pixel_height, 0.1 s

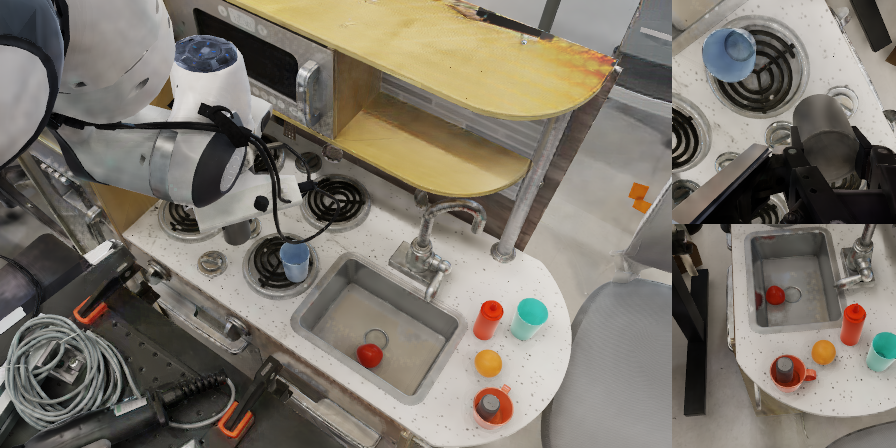R -155 737 530, -5 100 7, -93 -2 -37, 38. Camera 896, 0 82 58, 100 0 0

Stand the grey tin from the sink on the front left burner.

R224204149502499498462
